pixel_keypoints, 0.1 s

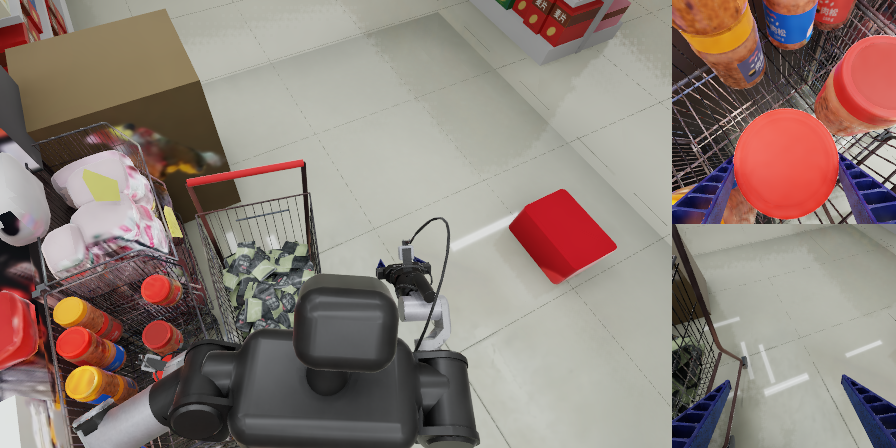R 199 114 1296, -12 -43 89, 99 -10 9, 103. L -516 452 1232, -66 27 70, 16 -86 48, 88. Camera 1421, 2 -48 -87

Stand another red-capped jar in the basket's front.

L349717502338701494331735510
